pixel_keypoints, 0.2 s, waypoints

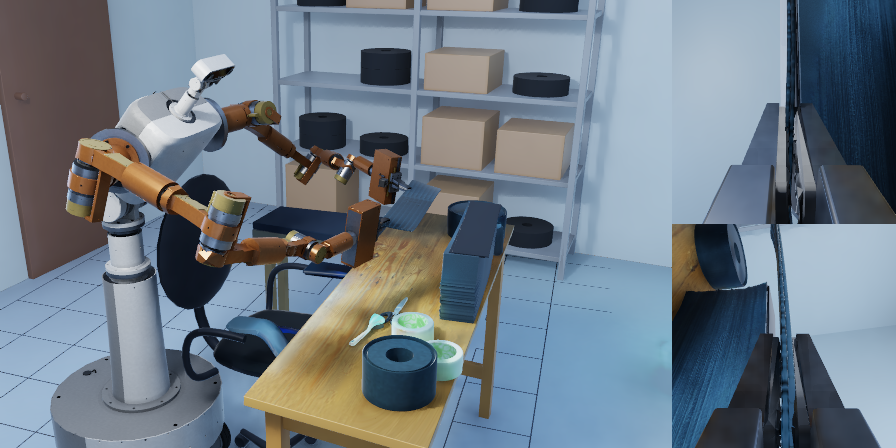R 128 -5 1888, 60 -26 75, 12 -90 -41, 2. L 214 -107 2168, 55 38 -74, -12 92 38, 1. Camera 875, 0 -94 -34

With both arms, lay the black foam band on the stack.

R526519498552504497553497499 L549430498573452497573447499
